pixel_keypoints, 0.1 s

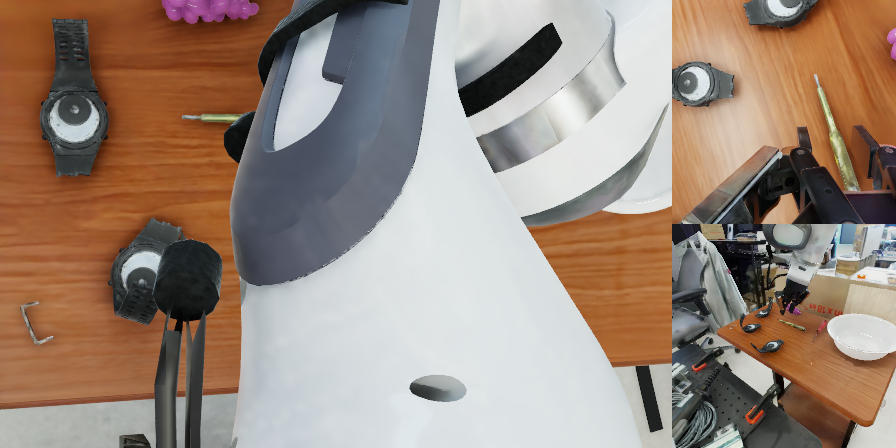R -37 -81 681, -63 12 77, 20 -93 31, 37. Camera 719, 27 -12 -96

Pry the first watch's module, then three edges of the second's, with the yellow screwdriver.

R587261518461373514468272506
